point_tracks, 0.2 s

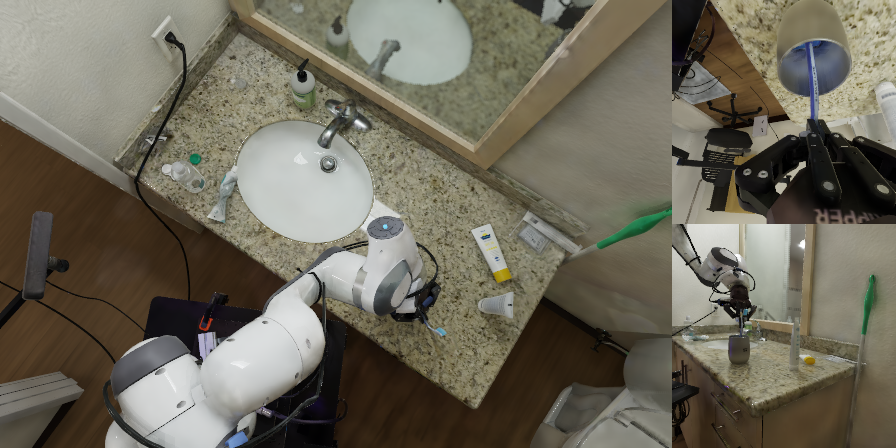R 205 221 1058, 33 63 70, 82 -57 12, 8. Camera 1241, 0 -19 -98
0: (411.1, 290.5, 0.973)
1: (417.3, 320.2, 1.056)
2: (426.6, 313.3, 1.059)

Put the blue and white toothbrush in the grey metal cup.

0: (409.6, 289.9, 0.980)
1: (417.3, 318.4, 1.063)
2: (423.9, 313.5, 1.066)
